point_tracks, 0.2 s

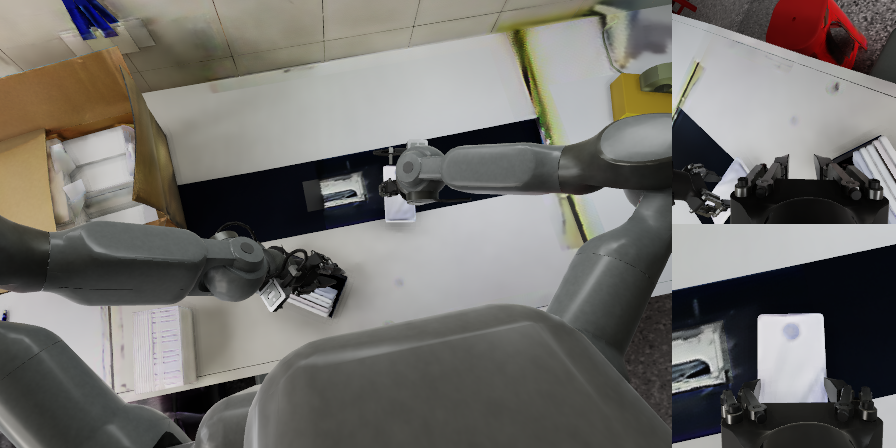R 163 -78 1103, -1 7 100, 100 -1 1, 72. L 2 109 897, 59 15 80, -62 71 32, 30. Camera 1081, 0 -28 -96
0: (407.8, 186.3, 0.984)
1: (381.7, 193.7, 1.103)
2: (417.5, 193.4, 1.104)
10: (299.5, 273.0, 0.802)
11: (329.8, 284.3, 0.905)
12: (344.7, 268.2, 0.889)

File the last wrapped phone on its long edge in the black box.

0: (407.7, 186.2, 0.983)
1: (384.2, 193.6, 1.103)
2: (415.0, 193.2, 1.103)
10: (302.1, 274.6, 0.795)
11: (332.5, 286.3, 0.898)
12: (348.2, 270.5, 0.880)
